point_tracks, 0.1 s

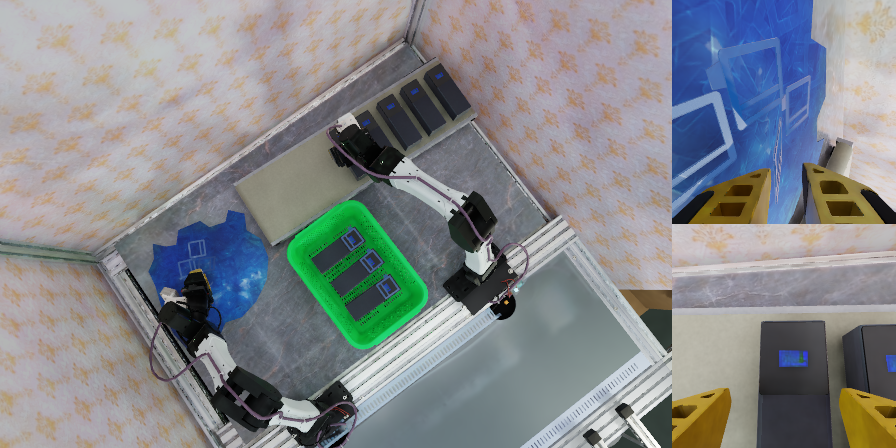R 29 -228 1340, -35 -40 85, 84 -53 10, 64. L -393 146 1372, -12 -74 66, -8 -66 -75, 17. Camera 1424, 0 -13 -99
0: (363.3, 154.4, 1.238)
1: (333.8, 150.4, 1.335)
2: (358.8, 135.2, 1.344)
10: (196.5, 310.5, 1.292)
11: (197.8, 270.9, 1.358)
12: (201.7, 278.4, 1.386)

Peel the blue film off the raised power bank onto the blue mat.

0: (364.6, 158.4, 1.250)
1: (338.8, 158.6, 1.357)
2: (363.0, 143.3, 1.363)
10: (194.9, 316.0, 1.273)
11: (196.6, 275.3, 1.338)
12: (200.5, 283.0, 1.367)
